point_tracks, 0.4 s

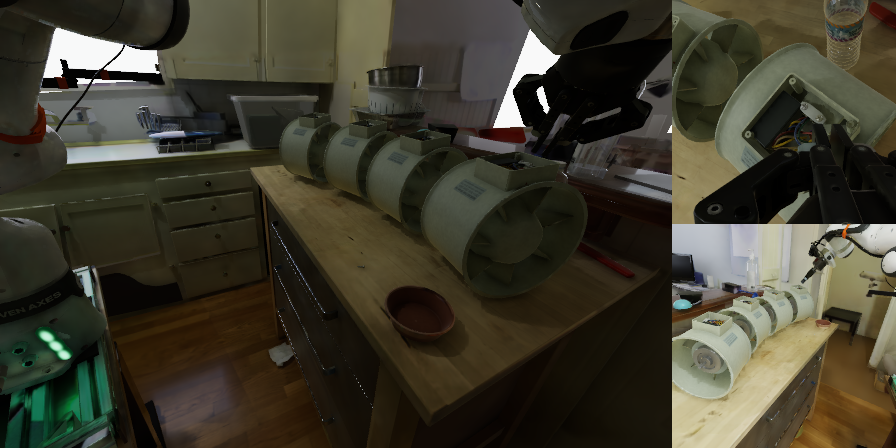R 286 -110 375, 21 40 89, 78 49 -40, 10. Camera 321, 3 -89 -45
0: (602.7, 63.2, 0.268)
1: (533.2, 140.0, 0.381)
2: (557.1, 148.2, 0.369)

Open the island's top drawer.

0: (554.7, 27.1, 0.279)
1: (486.1, 112.5, 0.396)
2: (529.1, 123.6, 0.377)
